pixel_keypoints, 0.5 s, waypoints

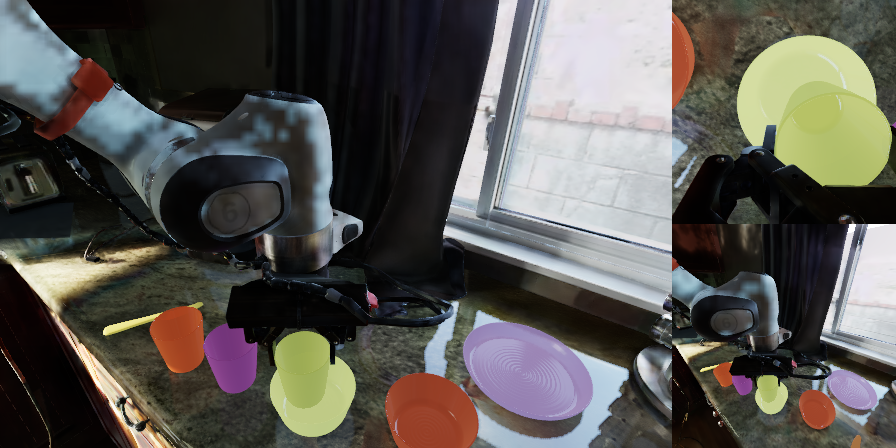R -45 184 506, 1 89 46, -100 2 -1, 77. Camera 491, 0 -88 -47

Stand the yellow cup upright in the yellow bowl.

R468609519492710518451710520
